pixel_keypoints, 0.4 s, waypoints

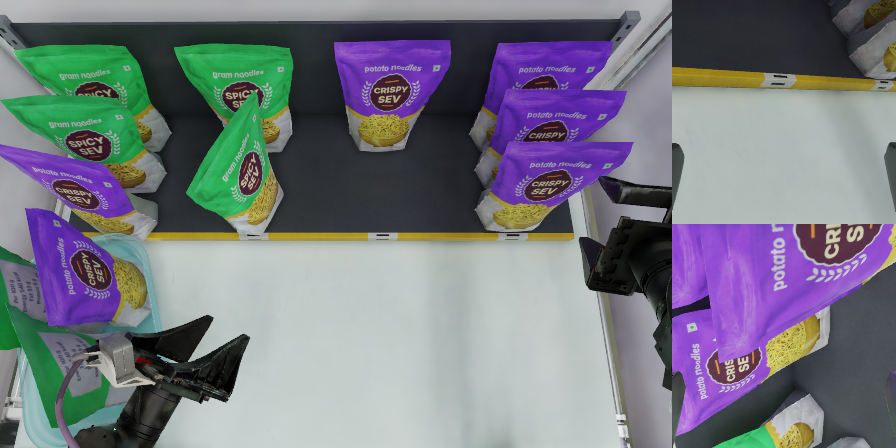R 342 -12 577, 25 -48 84, 0 87 50, 84. L -167 153 642, 45 -84 30, 73 16 -66, 86. Camera 902, -1 -32 -95

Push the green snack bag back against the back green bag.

R785608523765475532746583521 L337781500
